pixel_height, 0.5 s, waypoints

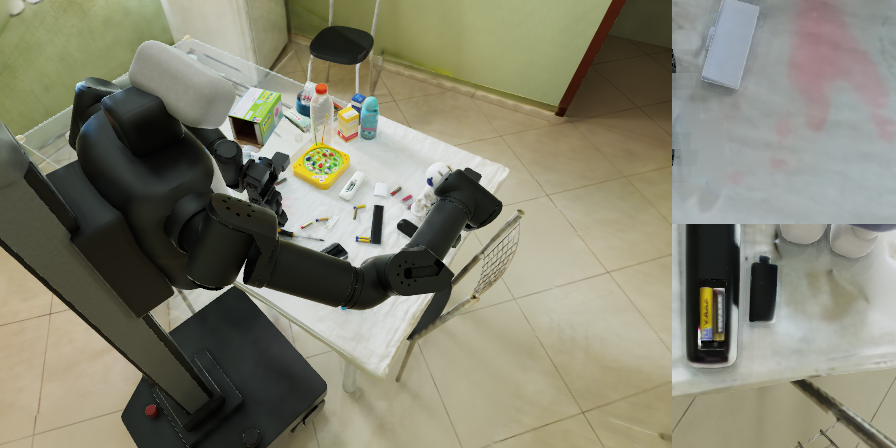R 308 984 696, 18 95 25, 77 2 -64, 46. L -190 1071 818, 6 99 13, 91 0 -42, 42. Camera 1090, 1 80 60, 100 -1 0

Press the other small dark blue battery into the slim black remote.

R441239106500500500501 L270219045500525499458
